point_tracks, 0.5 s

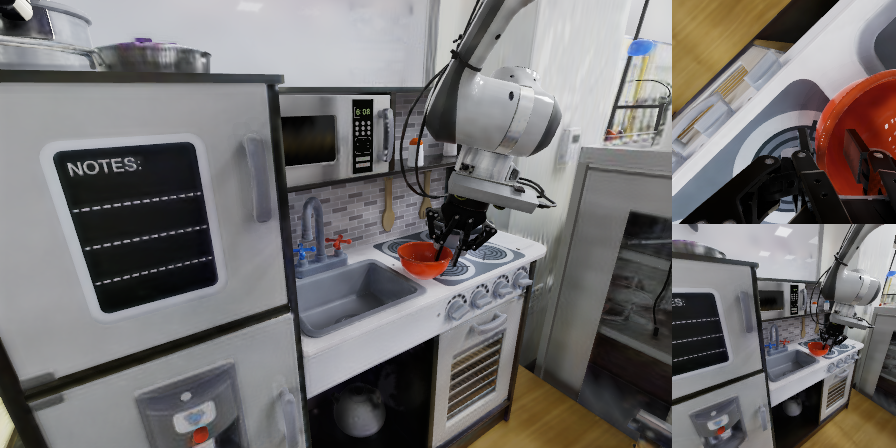R 221 67 653, -21 91 36, -96 -27 11, 30. Camera 325, -4 -95 -32
0: (467.7, 201.4, 0.610)
1: (458.8, 260.8, 0.650)
2: (433.9, 253.7, 0.656)

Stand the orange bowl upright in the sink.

0: (469.1, 200.4, 0.608)
1: (452.6, 257.9, 0.650)
2: (442.5, 255.0, 0.653)
